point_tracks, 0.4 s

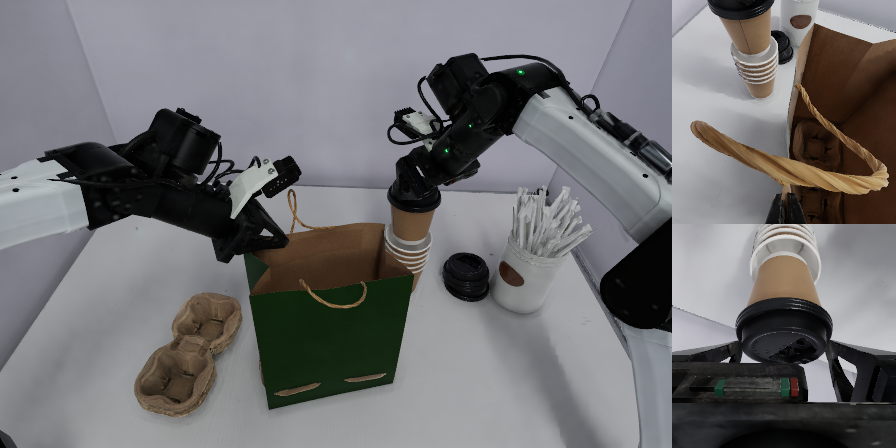R 140 -65 715, -31 38 87, -83 35 -44, 77. L -80 21 599, 71 32 63, 37 59 -72, 2. Camera 676, 3 -75 -66
0: (459.0, 147.3, 0.610)
1: (439.8, 176.8, 0.736)
2: (397.3, 194.6, 0.694)
10: (202.0, 210.1, 0.524)
11: (281.4, 244.1, 0.591)
12: (277.1, 234.3, 0.607)

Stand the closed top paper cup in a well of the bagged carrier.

0: (464.4, 138.1, 0.594)
1: (442.0, 167.2, 0.721)
2: (399.7, 184.6, 0.680)
10: (202.1, 210.0, 0.524)
11: (281.3, 243.6, 0.591)
12: (277.3, 234.5, 0.606)
